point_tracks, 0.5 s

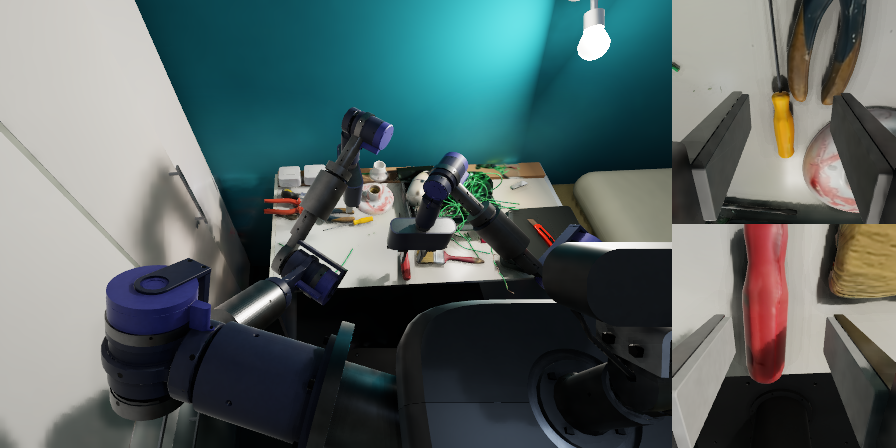R 213 98 1007, 0 56 83, 100 -1 1, 40. L 35 -62 1058, 0 56 83, -15 -82 55, 36. Camera 943, 0 -56 -83
0: (419.4, 235.9, 0.907)
1: (400.5, 258.6, 1.006)
2: (421.6, 258.5, 1.007)
10: (349.2, 176.4, 0.959)
11: (346.3, 195.9, 1.074)
12: (349.5, 210.9, 1.043)

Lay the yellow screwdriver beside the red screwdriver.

0: (473.6, 217.7, 0.877)
1: (448.8, 242.9, 0.976)
2: (470.1, 243.0, 0.976)
10: (365.7, 181.7, 0.974)
11: (361.3, 200.4, 1.090)
12: (364.8, 215.3, 1.058)
